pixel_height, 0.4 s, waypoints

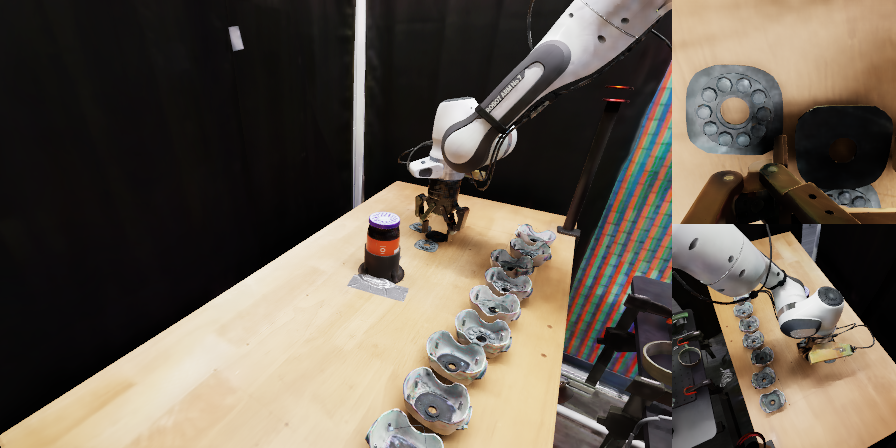R 270 431 775, 0 100 0, 69 0 -72, 68. Camera 442, 0 46 89, 100 0 0

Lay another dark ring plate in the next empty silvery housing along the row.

R437235011500499500472
